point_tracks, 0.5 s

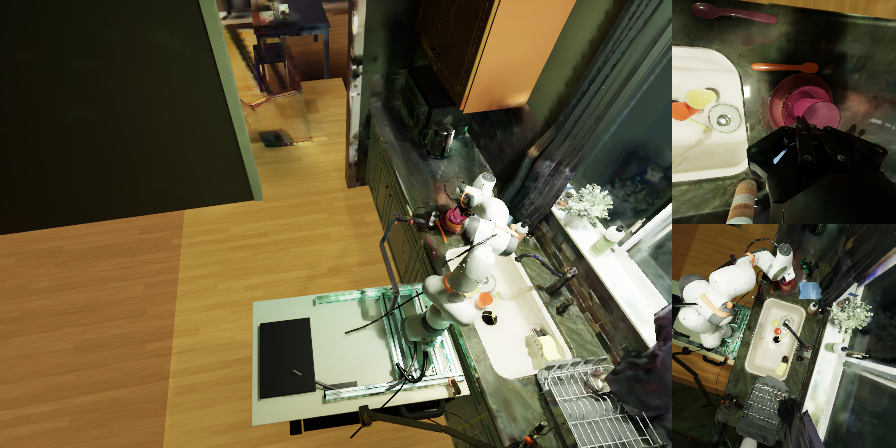R 719 -54 2014, -5 51 86, -18 -85 49, 3. Camera 1702, 0 -60 -80
0: (470.8, 202.7, 1.911)
1: (463.5, 216.3, 2.008)
2: (462.0, 212.8, 2.020)

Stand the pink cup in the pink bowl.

0: (469.9, 204.9, 1.921)
1: (462.8, 217.8, 2.020)
2: (461.5, 214.8, 2.030)
